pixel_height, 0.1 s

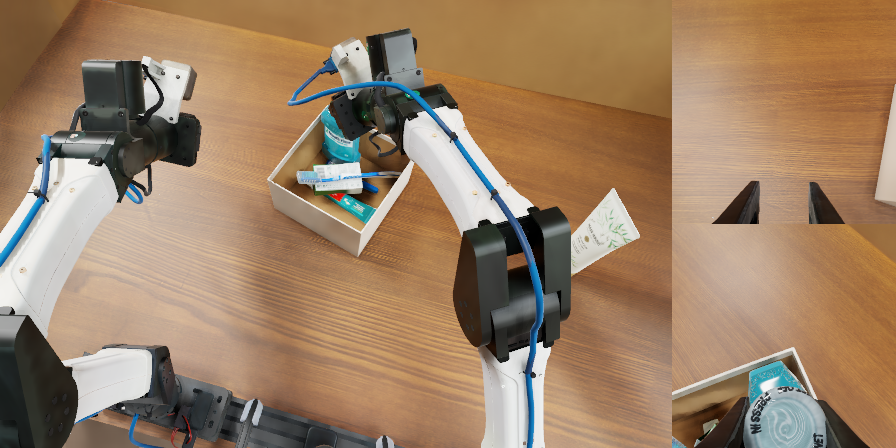R 15 663 528, -41 70 58, 82 0 58, 32. L -219 624 452, 16 71 68, 97 0 -24, 26. Camera 823, 0 90 43, 100 -1 0

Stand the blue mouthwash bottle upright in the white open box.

R343106160500500500488 L188129200500500500499
